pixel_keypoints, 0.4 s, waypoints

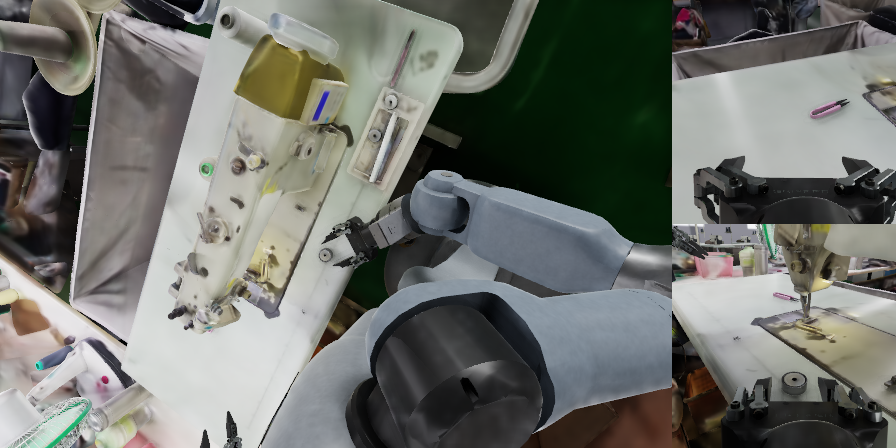R -12 64 803, -61 34 71, -47 -88 1, 50. L -293 479 902, -30 -71 63, 67 -63 -39, 103. Camera 743, -36 18 -91

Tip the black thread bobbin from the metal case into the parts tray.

R525522526497565524484528524
